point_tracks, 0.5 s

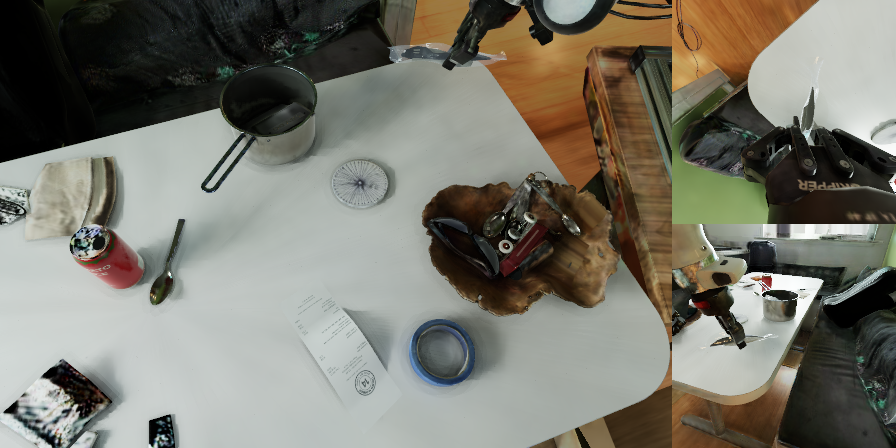R 226 -324 847, -31 36 88, -29 85 -45, 21. Camera 680, -1 -46 -89
0: (488.8, 10.8, 0.741)
1: (452.5, 52.5, 0.856)
2: (449.0, 66.6, 0.838)

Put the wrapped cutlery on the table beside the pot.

0: (485.9, 26.7, 0.772)
1: (448.7, 66.6, 0.882)
2: (447.0, 73.5, 0.873)
